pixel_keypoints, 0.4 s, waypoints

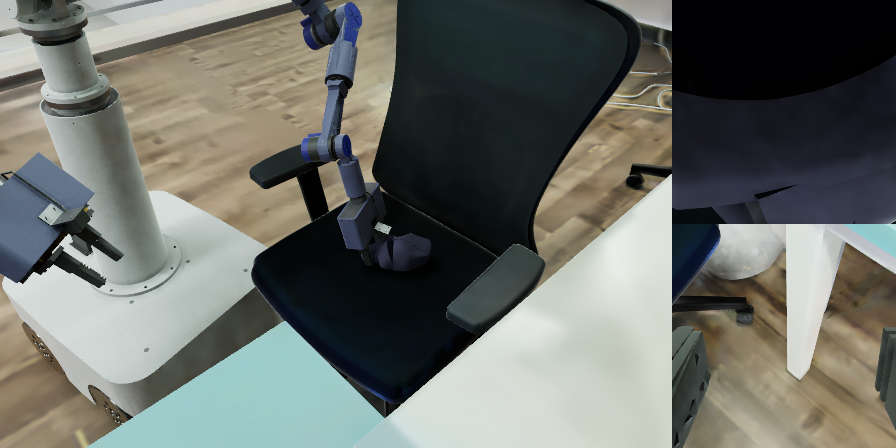R -301 54 681, 70 61 37, -15 63 -76, 41. L 90 66 1261, 26 81 52, -41 58 -70, 64. Camera 1353, 0 -77 -64

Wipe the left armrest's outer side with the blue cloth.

R184476500281537502257588497 L527479497533555500543526496
